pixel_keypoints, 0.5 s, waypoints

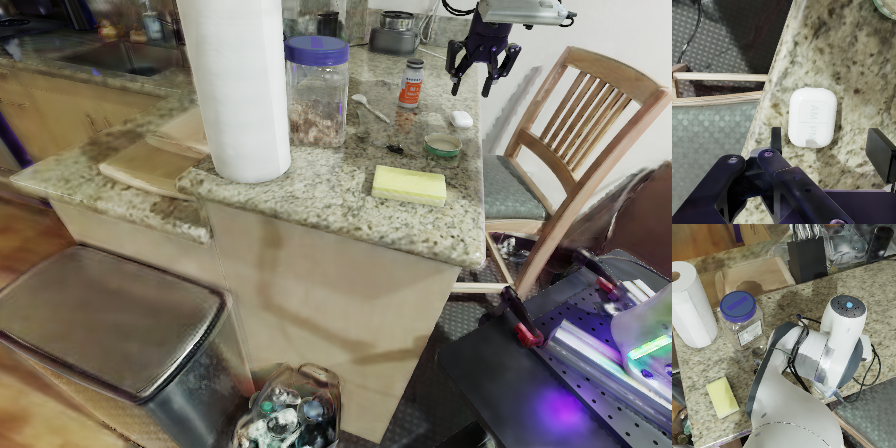R 292 -287 706, -5 75 66, -100 -2 -5, 62. Camera 313, 5 -75 -66

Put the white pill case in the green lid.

R642260568640345557609342561
